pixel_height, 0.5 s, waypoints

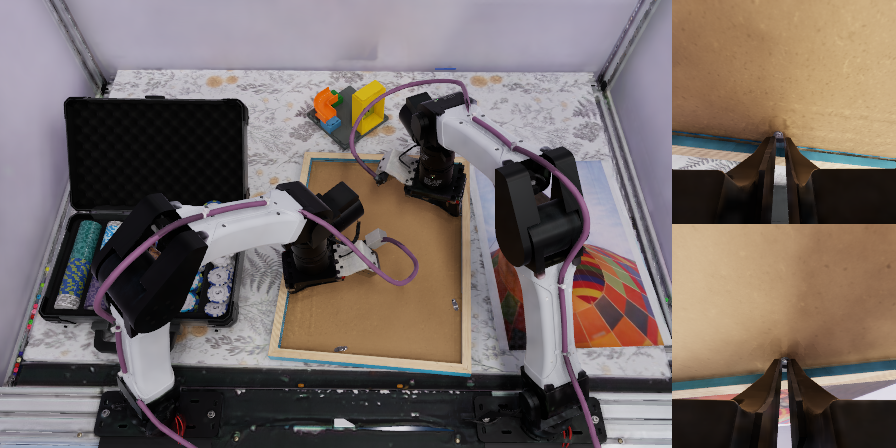R 199 882 554, 8 100 -2, 31 -1 95, 7. L -88 903 409, 4 100 -1, 13 -1 -99, 7. Camera 929, -2 86 51, 100 2 0

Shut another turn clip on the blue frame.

R453209047500500500493 L299281048501507498515
